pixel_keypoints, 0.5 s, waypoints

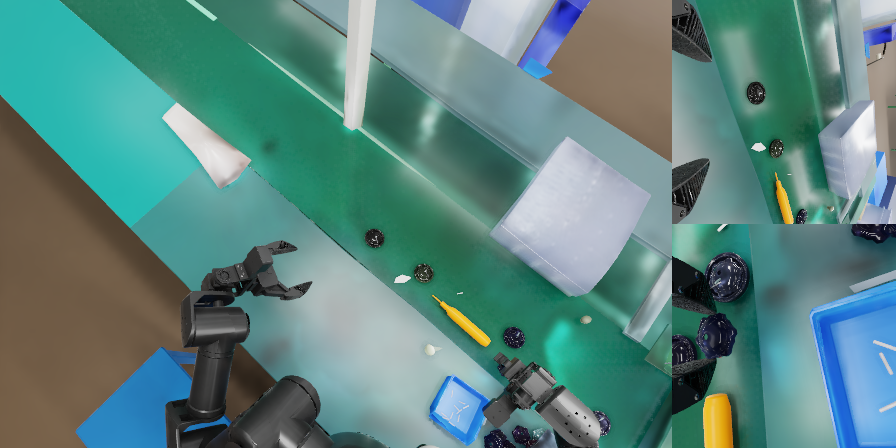R 487 405 1108, 19 17 97, -68 -69 26, 44. L -77 107 1024, 74 -11 66, 42 85 -32, 92. Camera 1206, 0 -35 -94

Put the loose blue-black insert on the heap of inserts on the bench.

R683740493681739492670716491
